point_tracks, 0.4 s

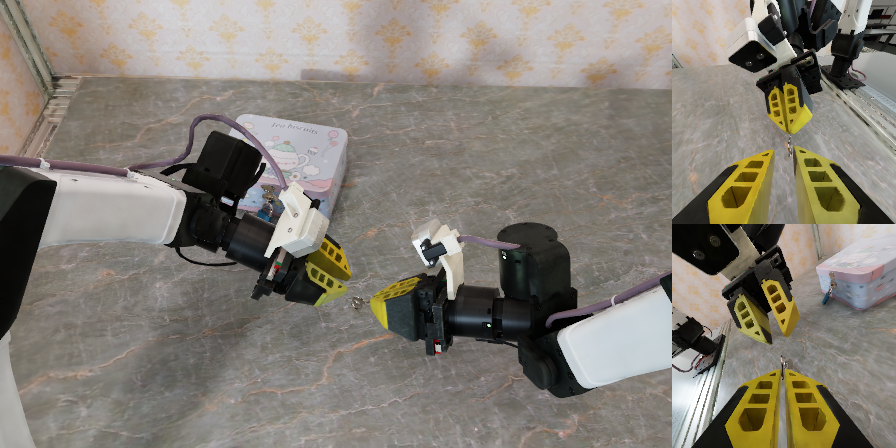R 53 93 706, -91 -3 41, 40 -35 85, 1. L 4 66 706, 91 40 12, -26 77 -59, 17. Camera 697, -2 -62 -78
0: (485.1, 312.8, 0.656)
1: (378.1, 307.9, 0.697)
2: (384.2, 299.5, 0.715)
10: (244.5, 239.1, 0.692)
11: (335.4, 293.2, 0.695)
12: (343.6, 267.3, 0.717)

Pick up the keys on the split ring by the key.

0: (490.3, 313.9, 0.662)
1: (382.9, 309.6, 0.698)
2: (387.0, 296.3, 0.711)
10: (246.2, 244.1, 0.697)
11: (336.8, 297.3, 0.698)
12: (344.7, 272.3, 0.720)
